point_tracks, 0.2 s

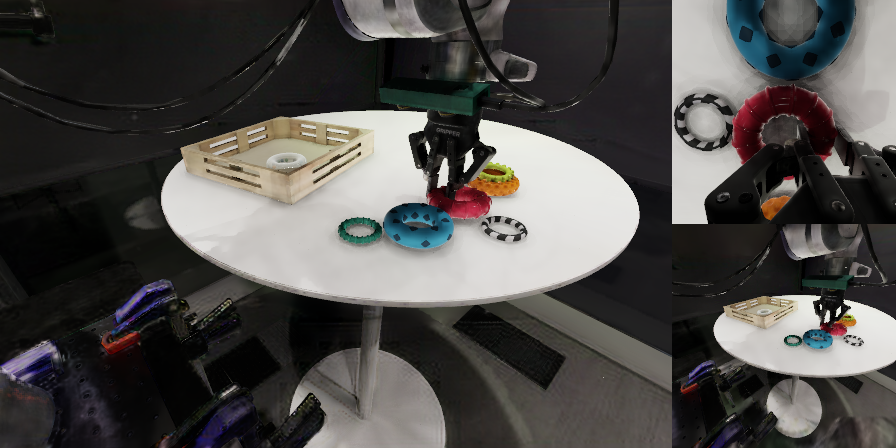R 171 -52 542, -1 87 49, -66 -37 65, 29. Camera 262, -2 -85 -52
0: (453.6, 117.1, 0.484)
1: (453.4, 197.3, 0.526)
2: (427.7, 188.1, 0.558)

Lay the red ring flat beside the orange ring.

0: (455.5, 112.5, 0.486)
1: (447.9, 188.7, 0.543)
2: (437.3, 184.9, 0.556)
